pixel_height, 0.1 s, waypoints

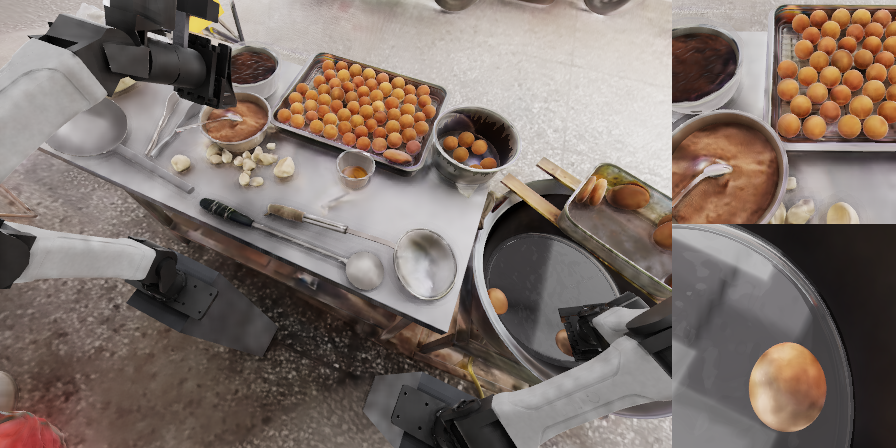R 607 845 98, 56 83 -1, 0 -2 -100, 74. L -219 422 481, 29 67 68, 92 1 -40, 42. Camera 946, 0 89 45, 100 0 0

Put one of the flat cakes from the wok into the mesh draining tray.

R567339061501500500500 L223100525500500500499
